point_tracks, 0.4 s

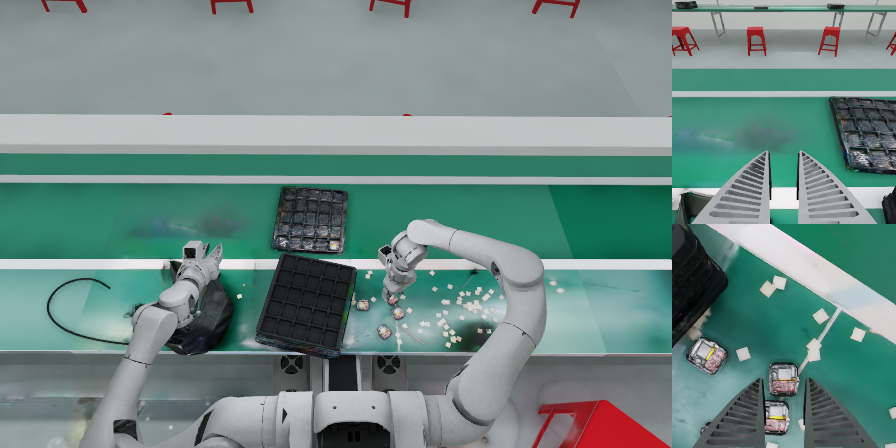R 194 242 1389, -1 53 85, 85 -45 29, 46. L -393 74 1306, 0 -38 92, 100 1 1, 30. Camera 1341, 1 -54 -84
0: (397.7, 280.5, 1.288)
1: (385.1, 300.0, 1.380)
2: (400.7, 290.3, 1.399)
10: (202.1, 264.9, 1.195)
11: (221.2, 247.2, 1.306)
12: (205.6, 247.1, 1.306)

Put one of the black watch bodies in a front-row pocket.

0: (397.3, 280.7, 1.290)
1: (384.3, 300.2, 1.382)
2: (400.4, 290.6, 1.401)
10: (202.1, 264.8, 1.195)
11: (221.3, 247.1, 1.306)
12: (205.4, 247.1, 1.306)
